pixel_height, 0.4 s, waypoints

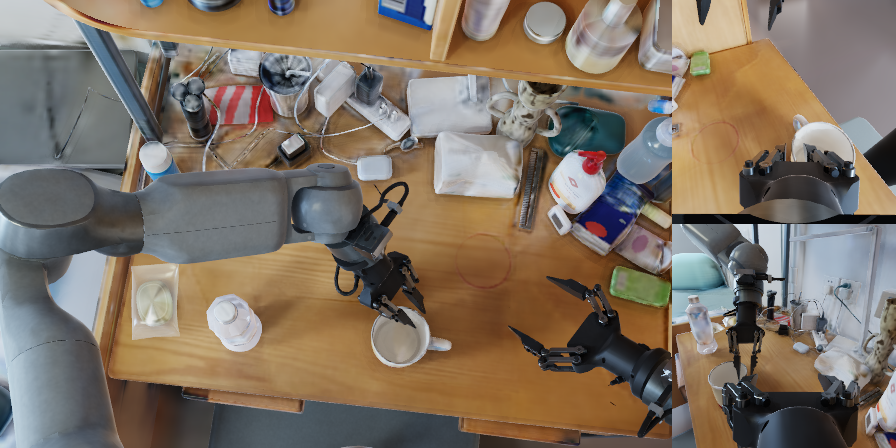R 268 1138 191, -68 47 56, 64 0 77, 89. L 121 1251 190, 50 77 -40, -56 -6 -82, 27. Camera 1330, 0 97 26, 100 0 0

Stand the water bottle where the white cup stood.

R531304192500500500501 L375294150500499500552
